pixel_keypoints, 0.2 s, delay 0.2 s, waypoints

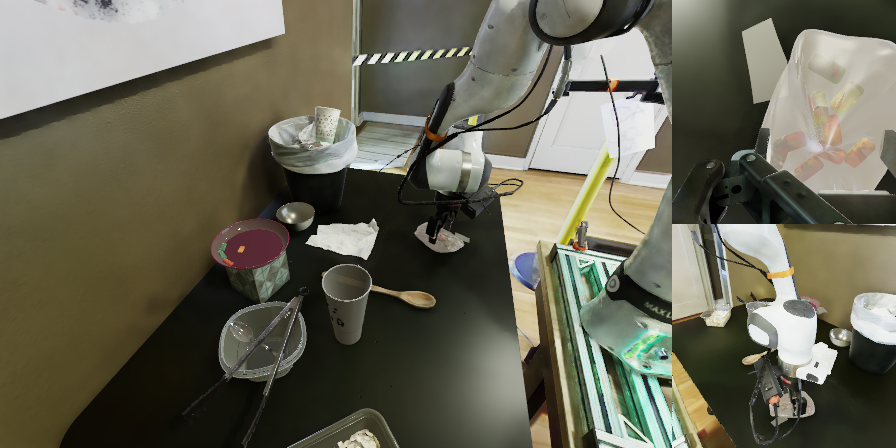R 318 37 993, 1 79 61, -69 45 -57, 80. Camera 645, -2 -80 -60

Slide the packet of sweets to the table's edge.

R606461563605494564594521551
